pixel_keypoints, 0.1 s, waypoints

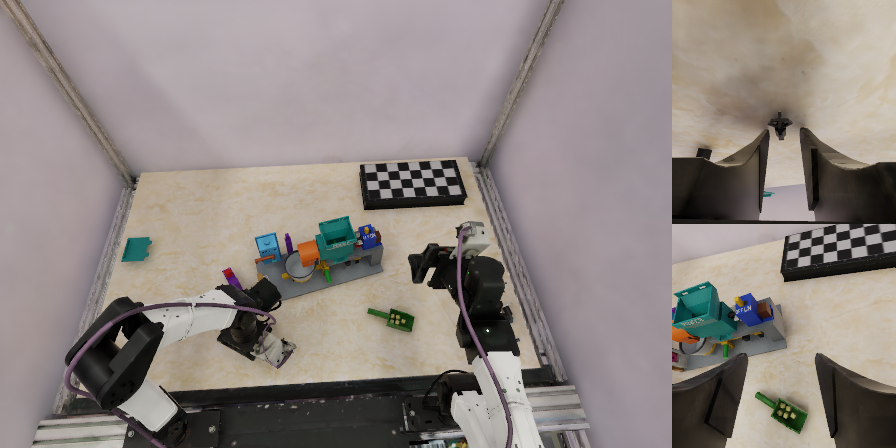R 203 74 866, -25 -60 76, 94 3 34, 70. L -253 281 980, -11 54 83, -43 73 -53, 34. Camera 983, 0 -56 -83

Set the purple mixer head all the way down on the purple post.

R616610500571550499609549501 L395634470394675473408642477
